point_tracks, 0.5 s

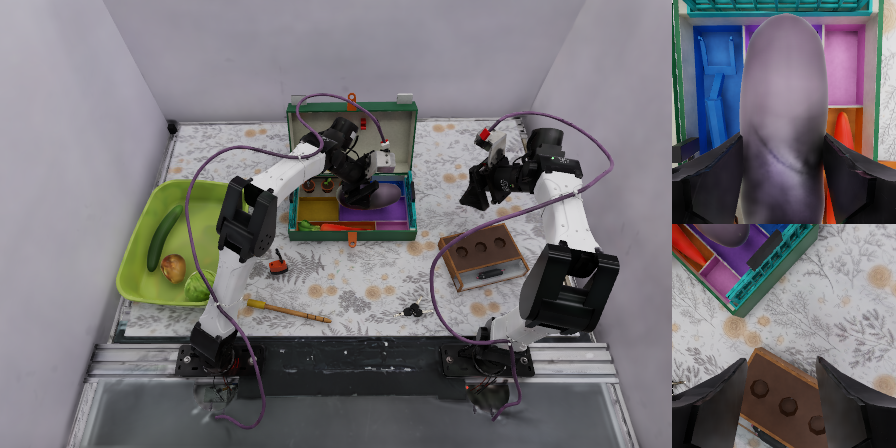R 316 -75 947, -57 -9 82, 72 -54 44, 54. L 85 -80 1072, 73 36 59, -1 86 -52, 59. Camera 972, -3 -51 -86
0: (519.3, 193.5, 0.849)
1: (461.9, 200.2, 0.931)
2: (480.0, 184.2, 0.963)
10: (335.3, 174.2, 1.001)
11: (368.8, 206.3, 1.051)
12: (367.8, 181.8, 1.092)

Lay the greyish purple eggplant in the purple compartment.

0: (519.3, 193.4, 0.849)
1: (461.9, 200.1, 0.931)
2: (480.0, 184.1, 0.963)
10: (338.5, 180.2, 1.021)
11: (371.0, 204.9, 1.082)
12: (370.4, 193.3, 1.101)
